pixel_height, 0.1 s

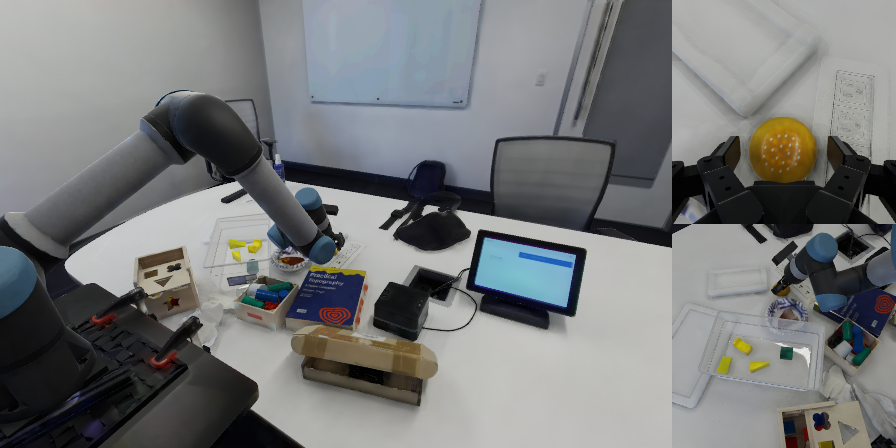R -51 626 1017, 16 87 47, 94 1 -34, 77. Camera 656, -2 47 88, 100 3 0

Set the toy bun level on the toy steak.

R328247023
